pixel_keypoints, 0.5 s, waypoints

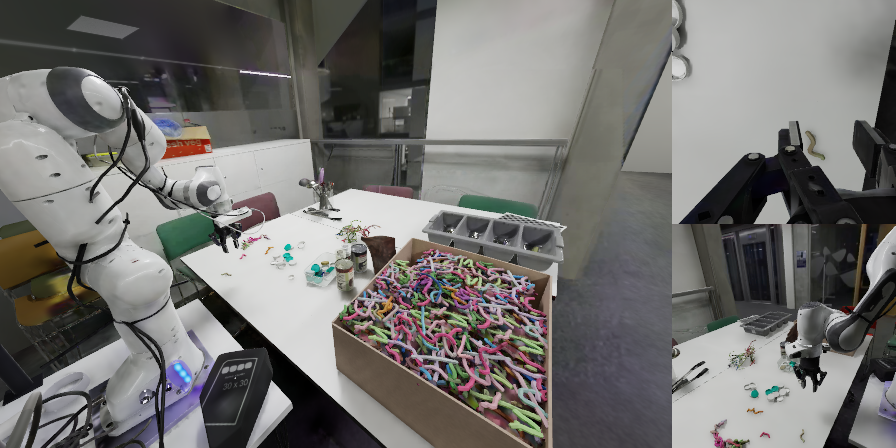R -441 101 991, 8 90 42, -61 38 -70, 41. Camera 641, -7 -91 -41

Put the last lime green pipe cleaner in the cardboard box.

R381520583394552573383560583
